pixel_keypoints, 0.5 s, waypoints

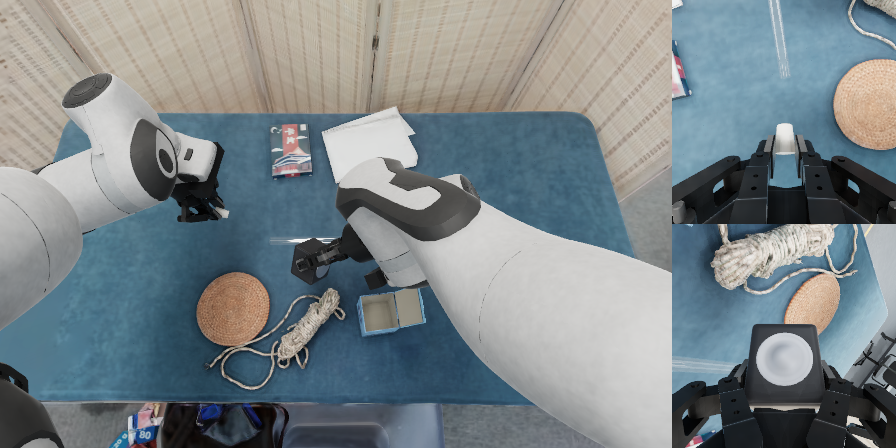R -40 67 754, -70 32 64, -60 23 -77, 55. L -241 -31 782, 22 42 88, -15 91 -39, 18. Camera 858, -1 -39 -92

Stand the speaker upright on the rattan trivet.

R466566508430577486422598533 L346429500378483505381470496
